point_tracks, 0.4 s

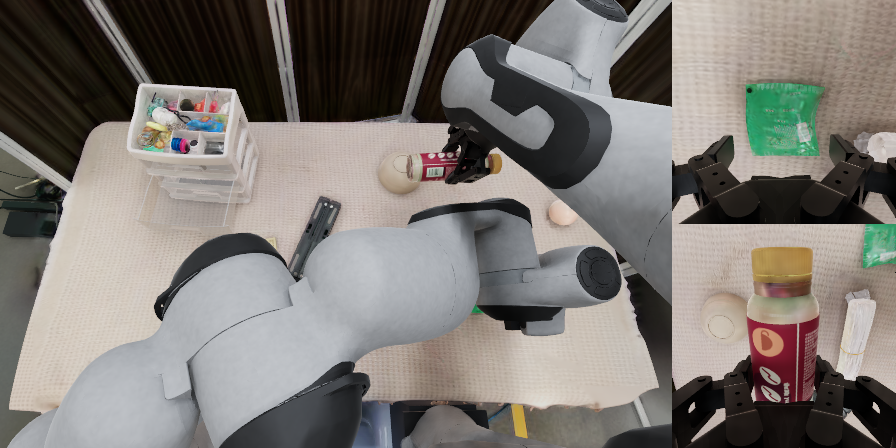R 217 -112 685, -20 38 90, 5 92 -38, 48. L 340 141 784, 0 24 97, -100 5 -1, 85. Camera 845, -1 -37 -93
0: (487.5, 125.0, 0.577)
1: (447.6, 149.9, 0.698)
2: (453.9, 180.7, 0.672)
10: (520.1, 284.7, 0.668)
11: (468.6, 290.0, 0.783)
12: (516.6, 287.6, 0.785)

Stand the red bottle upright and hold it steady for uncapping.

0: (487.4, 124.1, 0.578)
1: (449.3, 157.4, 0.691)
2: (451.9, 170.3, 0.681)
10: (517.4, 286.7, 0.673)
11: (466.6, 291.7, 0.789)
12: (514.4, 289.4, 0.790)
